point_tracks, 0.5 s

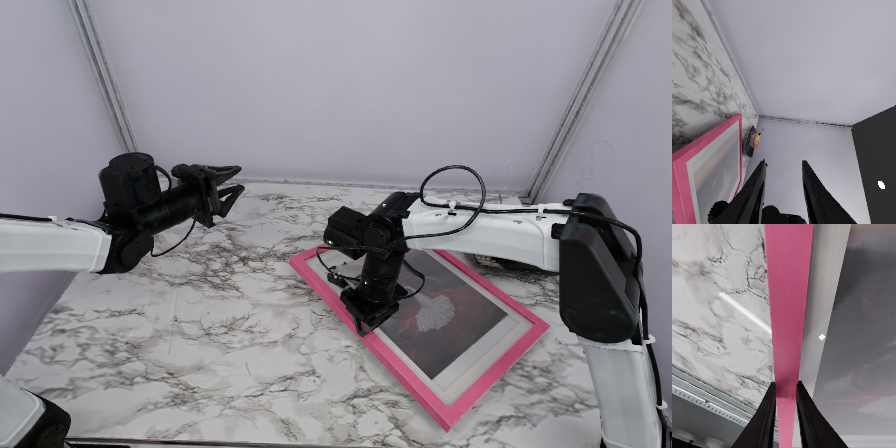R 54 186 673, -12 81 58, 77 -29 57, 20. L -184 -82 687, 64 -43 64, 0 -83 -56, 37. Camera 640, 4 -76 -65
0: (378.6, 279.1, 0.603)
1: (357.8, 332.3, 0.661)
2: (374.1, 322.2, 0.684)
10: (176.3, 205.5, 0.610)
11: (233.4, 165.2, 0.671)
12: (238.0, 193.1, 0.703)

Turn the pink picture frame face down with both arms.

0: (388.9, 242.6, 0.549)
1: (357.5, 300.2, 0.607)
2: (367.5, 298.4, 0.618)
10: (176.3, 205.6, 0.610)
11: (233.5, 165.1, 0.671)
12: (238.1, 193.5, 0.703)
